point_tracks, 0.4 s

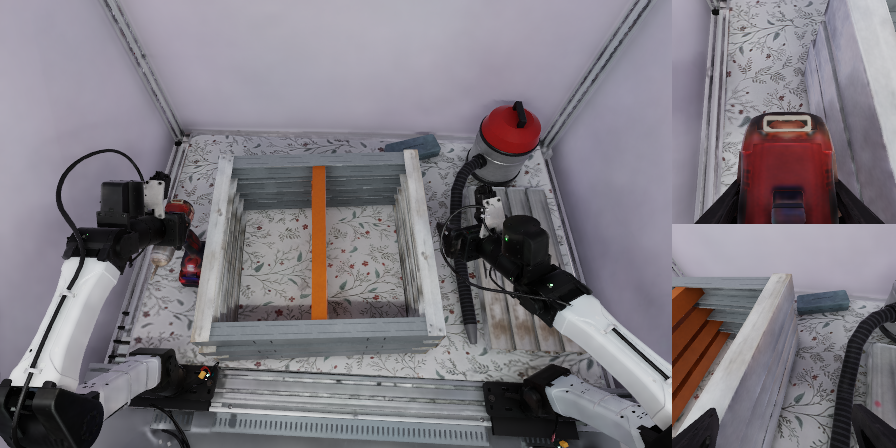R 265 -4 831, -36 -49 80, 93 -22 29, 94. L -354 -3 853, 7 -15 99, 100 7 -6, 56. Camera 955, -1 -49 -87
0: (499.1, 252.9, 0.736)
1: (437.2, 227.9, 0.815)
2: (482.3, 216.4, 0.848)
10: (143.3, 232.1, 0.735)
11: (190.9, 223.9, 0.851)
12: (157.2, 221.5, 0.856)

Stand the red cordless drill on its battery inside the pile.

0: (499.2, 252.8, 0.736)
1: (437.2, 227.9, 0.815)
2: (482.3, 216.4, 0.848)
10: (136.8, 226.1, 0.715)
11: (181.5, 213.7, 0.830)
12: (156.0, 211.6, 0.833)
